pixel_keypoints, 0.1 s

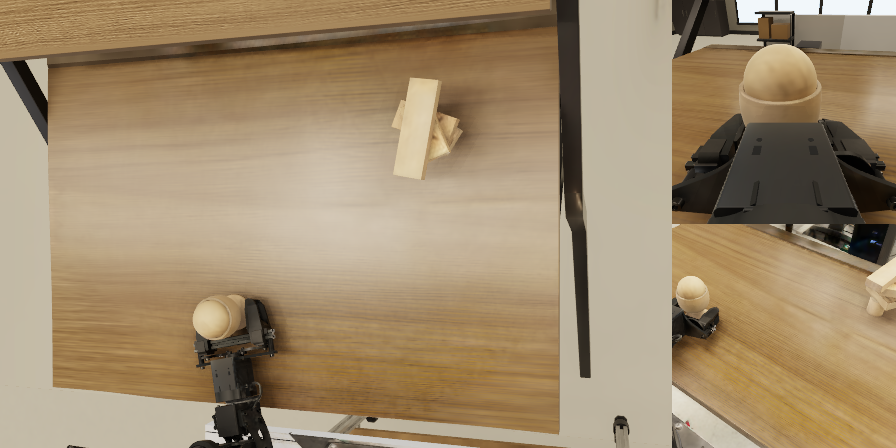R -123 103 882, -17 -97 17, 92 -22 -32, 49. Camera 807, -33 3 -94

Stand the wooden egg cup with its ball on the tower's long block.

R411790499372640499418626501
